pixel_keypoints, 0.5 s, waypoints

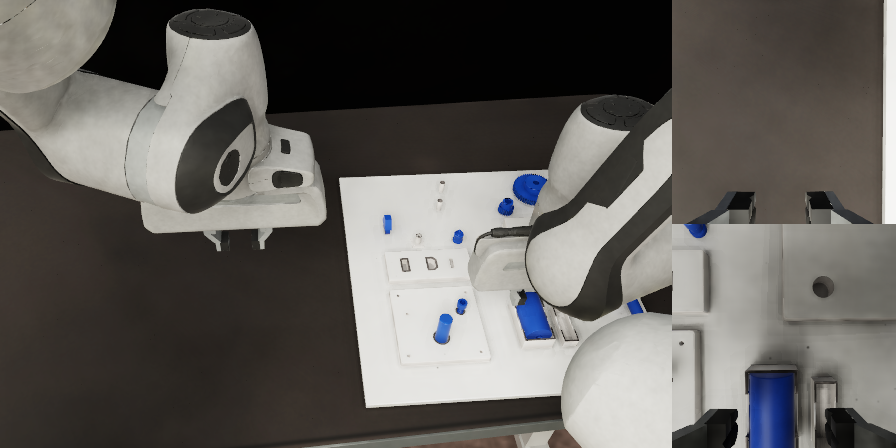R 257 87 801, -1 67 74, 100 -5 6, 49. L -112 19 761, -2 67 74, 100 -5 7, 27. Camera 708, 2 -67 -74

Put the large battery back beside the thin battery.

R726540512671635511727629512 L395411500427522500383525500
